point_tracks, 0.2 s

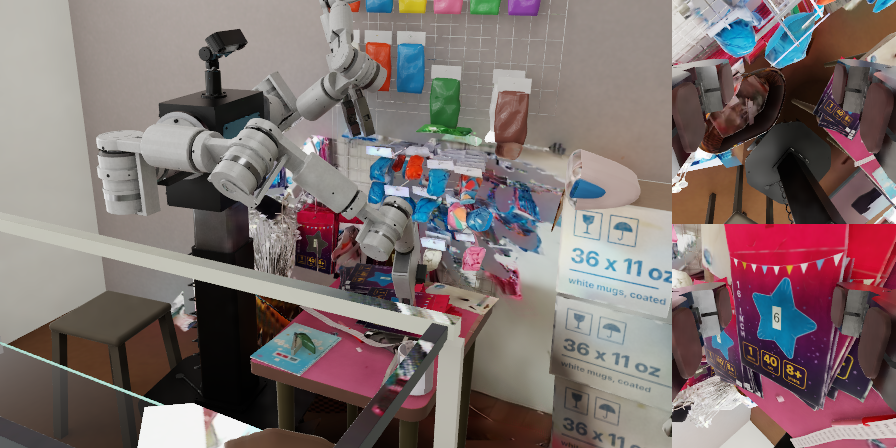R 210 204 1802, 17 54 83, -23 84 -50, 101. L 89 -309 2267, 28 93 23, 33 13 -93, 102. Camera 886, 0 -94 -34
0: (410.2, 278.6, 1.703)
1: (417.5, 279.8, 1.832)
2: (410.0, 319.8, 1.772)
10: (352.3, 98.7, 2.239)
11: (369.0, 133.1, 2.210)
12: (355.7, 133.1, 2.324)

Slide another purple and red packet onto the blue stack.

0: (409.1, 276.3, 1.716)
1: (416.5, 277.6, 1.845)
2: (408.9, 317.3, 1.785)
